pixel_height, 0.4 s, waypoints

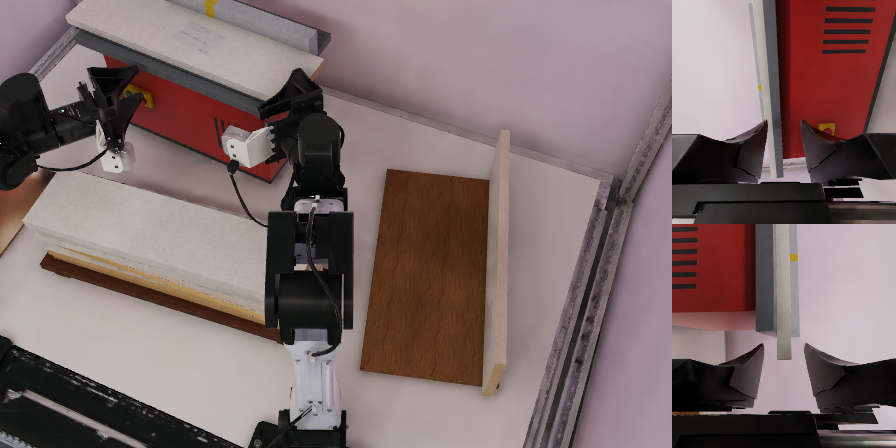R -64 834 842, -44 1 90, 1 -100 1, 58. L -329 860 881, 86 8 51, -5 100 -7, 48. Camera 1073, 0 82 58, 100 0 0

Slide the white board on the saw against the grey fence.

R295093239501500499501 L135071236507502495501
